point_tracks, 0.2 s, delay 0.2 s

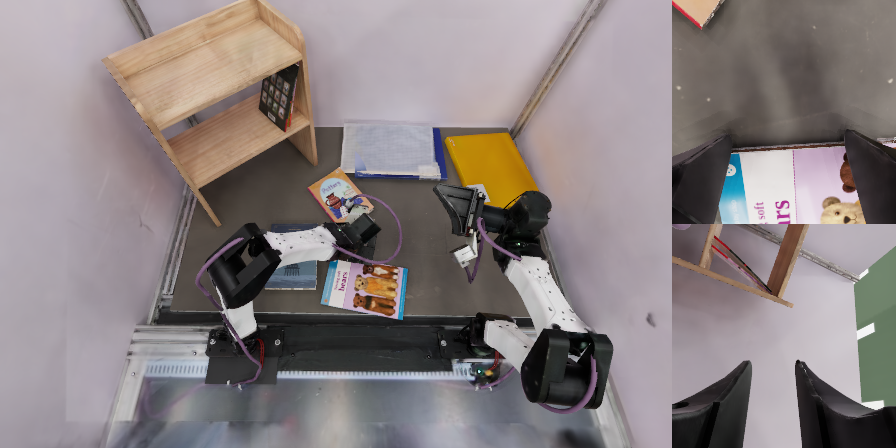R 233 -73 756, -96 -23 14, -13 -5 -99, 31. L 45 88 1001, 16 -1 99, 97 17 -15, 83. Camera 938, -2 -48 -88
0: (494.2, 203.4, 0.740)
1: (437.5, 193.0, 0.781)
2: (441.5, 189.7, 0.730)
10: (346.2, 258.0, 0.882)
11: (368.4, 256.6, 0.993)
12: (334.4, 250.3, 1.009)

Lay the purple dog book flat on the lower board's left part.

0: (494.2, 203.5, 0.740)
1: (437.4, 193.1, 0.782)
2: (441.6, 189.7, 0.730)
10: (342.5, 272.1, 0.862)
11: (360.2, 267.8, 0.981)
12: (324.6, 267.4, 0.983)
